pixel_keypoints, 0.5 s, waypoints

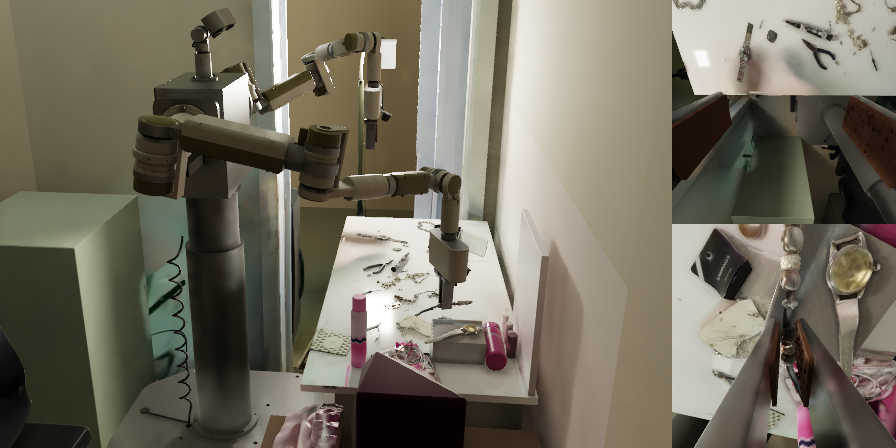R 266 191 1744, 0 94 34, 26 32 -91, 10. L 109 -252 2195, -2 94 34, -12 34 -93, 84. Camera 890, 0 -94 -34

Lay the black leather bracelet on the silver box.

R617575502612639500616646504
